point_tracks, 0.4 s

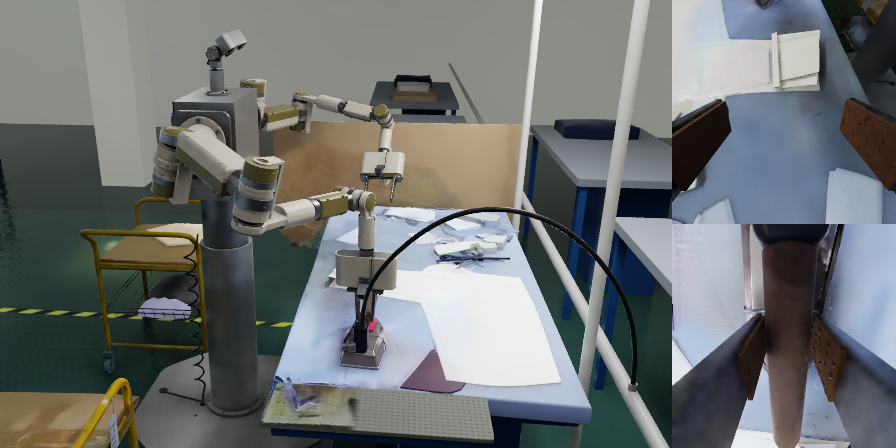R 74 230 1631, 0 94 34, -98 -7 19, 30. L 146 -91 2213, -13 91 -40, -96 -2 27, 83. Camera 869, 0 -94 -34
0: (366.2, 271.4, 1.590)
1: (375.2, 315.7, 1.626)
2: (355.6, 313.9, 1.636)
10: (382.1, 167.1, 2.262)
11: (363.9, 197.4, 2.227)
12: (393.2, 197.6, 2.200)

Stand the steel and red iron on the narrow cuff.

0: (366.1, 271.4, 1.590)
1: (369.3, 315.2, 1.629)
2: (361.5, 314.4, 1.633)
10: (381.4, 168.4, 2.259)
11: (362.7, 198.6, 2.225)
12: (392.3, 199.1, 2.197)
